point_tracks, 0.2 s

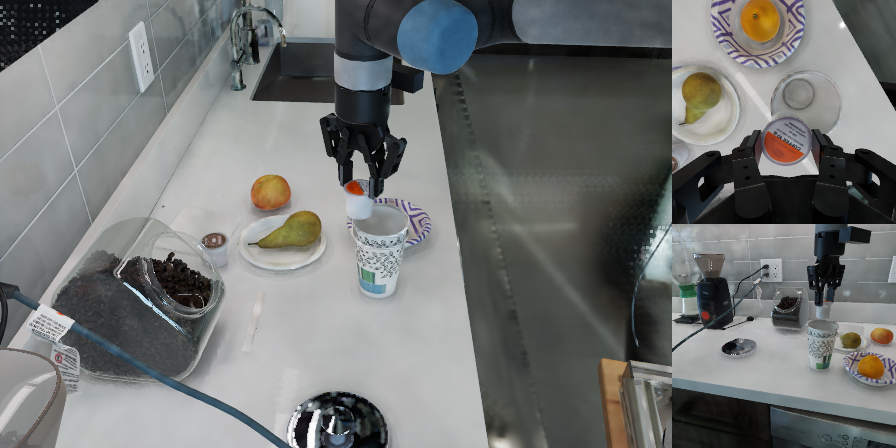R 36 -63 883, 0 81 58, 77 37 -52, 44. Camera 666, 0 -81 -58
0: (362.6, 104.8, 0.813)
1: (343.7, 174.0, 0.899)
2: (378.2, 188.4, 0.866)

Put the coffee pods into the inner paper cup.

0: (388.6, 105.6, 0.811)
1: (378.3, 179.2, 0.887)
2: (390.9, 184.9, 0.874)
